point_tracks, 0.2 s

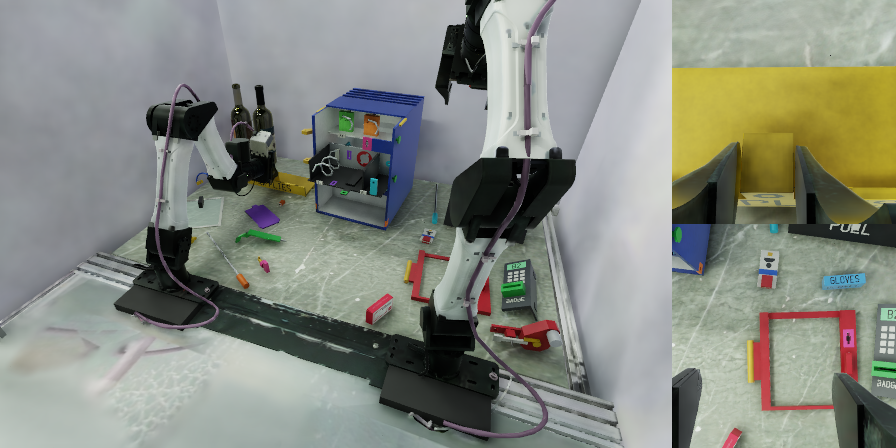R 236 -227 647, 25 6 97, 95 20 -25, 60. L -214 -178 1219, 38 -37 85, 92 25 -30, 24. Camera 627, 0 -82 -58
0: (477.6, 63.9, 0.531)
1: (445.6, 94.1, 0.657)
2: (492.6, 99.1, 0.637)
10: (251.4, 180.6, 1.118)
11: (277.8, 172.4, 1.213)
12: (266.5, 169.7, 1.226)

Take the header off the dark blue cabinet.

0: (477.6, 64.0, 0.531)
1: (445.8, 94.1, 0.657)
2: (492.3, 99.0, 0.637)
10: (251.4, 181.7, 1.125)
11: (273.2, 171.2, 1.223)
12: (268.0, 170.3, 1.229)
